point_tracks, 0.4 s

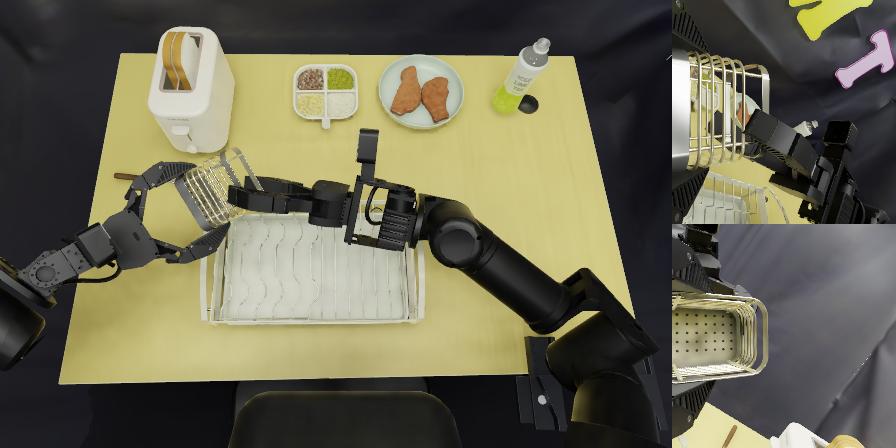R -155 -56 660, -98 -16 7, 11 -28 95, 74. L -191 -50 661, 74 -51 45, 46 86 21, 96. Camera 870, 1 -32 -95
0: (312.8, 200.5, 0.652)
1: (227.9, 195.1, 0.615)
2: (247.7, 183.1, 0.704)
10: (144.8, 231.6, 0.607)
11: (234.8, 224.4, 0.674)
12: (196.6, 160.0, 0.649)

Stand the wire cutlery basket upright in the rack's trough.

0: (311.1, 202.1, 0.649)
1: (230.5, 194.1, 0.630)
2: (241.5, 187.2, 0.681)
10: (145.1, 231.7, 0.608)
11: (236.7, 227.5, 0.676)
12: (194.8, 157.0, 0.649)
